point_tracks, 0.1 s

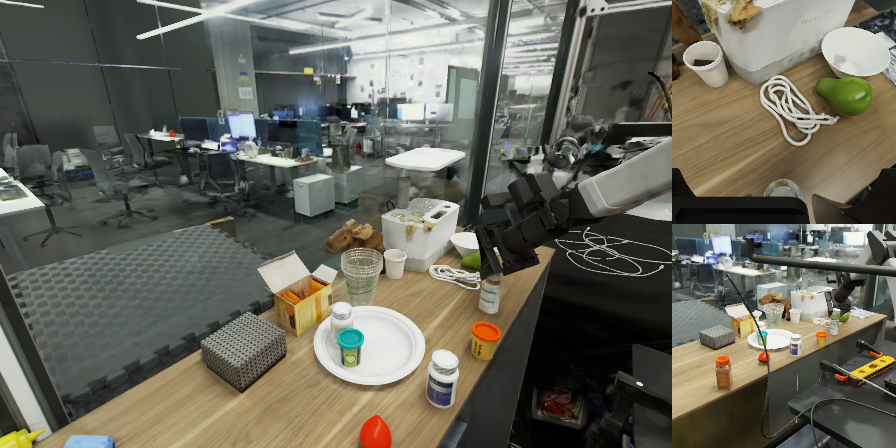R 353 112 724, -19 40 90, 96 -13 26, 57. Camera 472, -2 -93 -36
0: (535.2, 257.7, 0.616)
1: (480.8, 277.4, 0.714)
2: (509.6, 271.4, 0.734)

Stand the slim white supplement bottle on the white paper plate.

0: (533.8, 258.8, 0.619)
1: (479.3, 276.9, 0.718)
2: (508.5, 271.2, 0.738)
